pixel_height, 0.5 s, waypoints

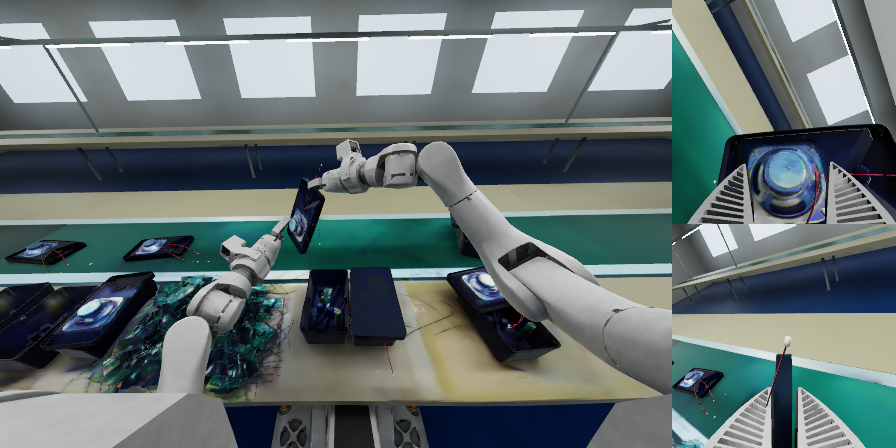R -79 285 648, -63 42 66, 78 32 54, 20. L -185 409 573, 18 13 97, 41 -91 5, 72. Base. Camera 654, -1 56 83, 100 2 0

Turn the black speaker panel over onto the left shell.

R313196362521486473480 L273237252509521526502 B500500500
